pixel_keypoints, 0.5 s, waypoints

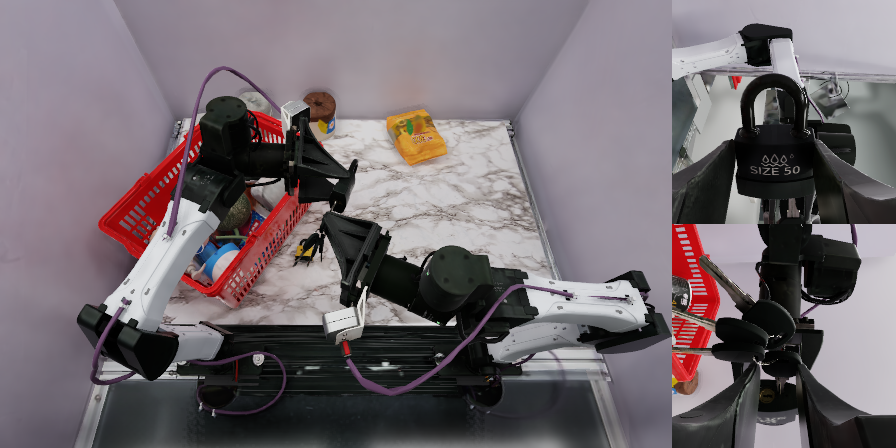R -10 7 534, -91 -37 20, 2 -51 -86, 25. L 6 -71 595, 100 3 7, 8 -49 -87, 53. Camera 932, 1 -49 -87

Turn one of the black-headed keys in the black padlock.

R570559516493519497493509539 L430430500505426531503444471
